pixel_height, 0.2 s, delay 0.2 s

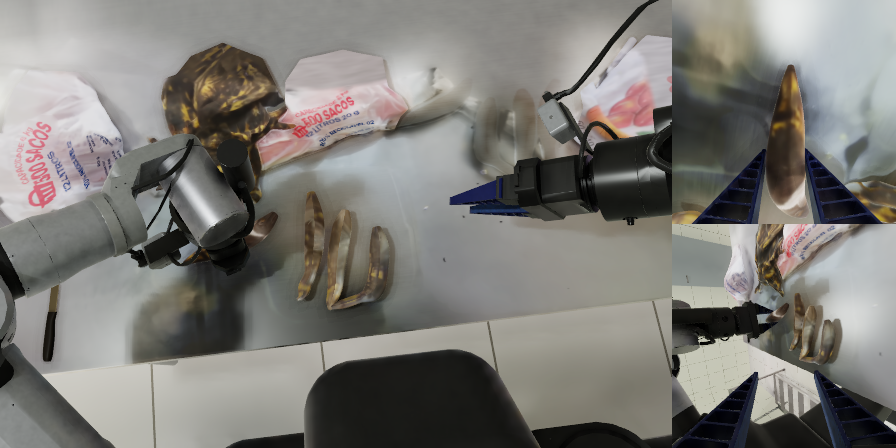R 166 714 212, -80 59 11, 60 80 3, 58. L -169 918 203, -8 100 -4, -39 0 92, 38. Camera 934, 0 97 25, 100 0 0

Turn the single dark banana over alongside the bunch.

R467204220500500500498 L231245016500500500491
